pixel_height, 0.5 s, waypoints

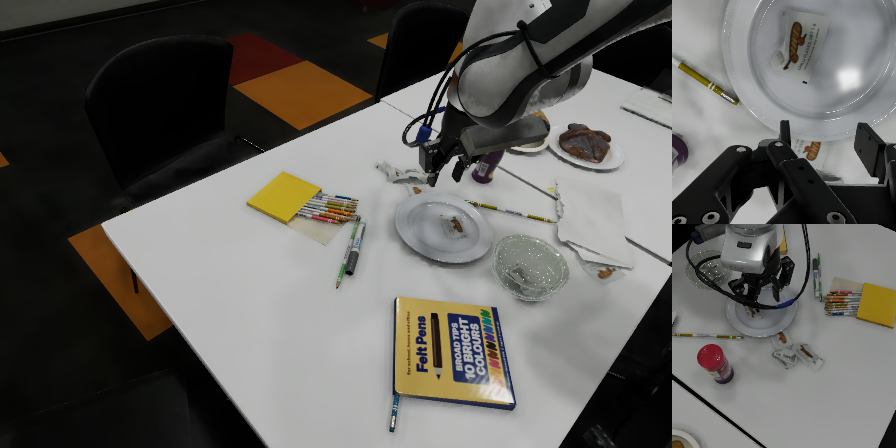R 245 503 643, 0 100 7, -94 2 -33, 51. Camera 591, 6 70 71, 100 -8 0

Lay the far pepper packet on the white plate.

R408151083493473499501
